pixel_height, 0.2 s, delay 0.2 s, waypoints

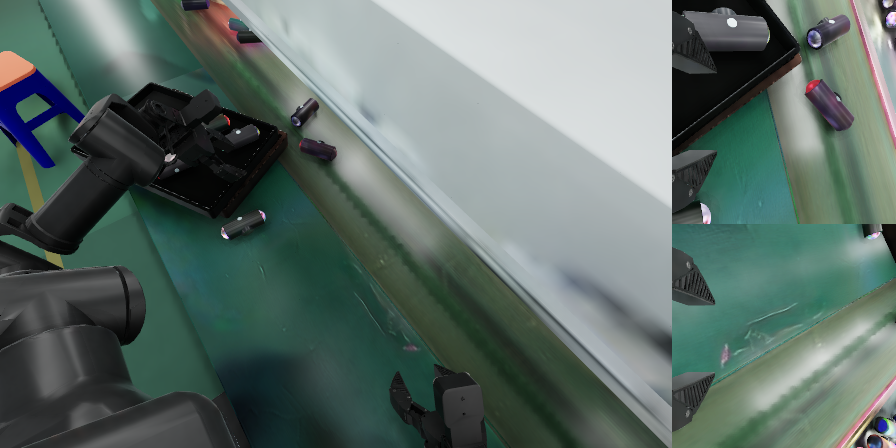R 147 660 83, -11 76 64, 98 -1 18, 64. L -249 647 575, 37 84 39, 43 22 -88, 74. Camera 764, 0 85 52, 100 0 0

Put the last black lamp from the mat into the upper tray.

R418377103500500500501 L238205088511511508509
